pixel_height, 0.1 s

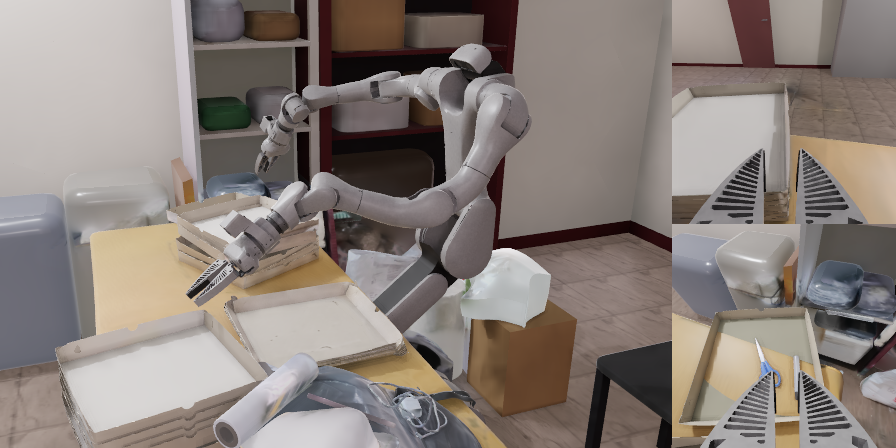R -278 704 2523, -41 79 45, 74 0 67, 30. L -323 709 1455, -70 54 -46, -52 5 85, 43. Camera 919, 0 34 94, 100 0 0

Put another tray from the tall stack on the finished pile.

R262170215500500500501 L190303195500501500487
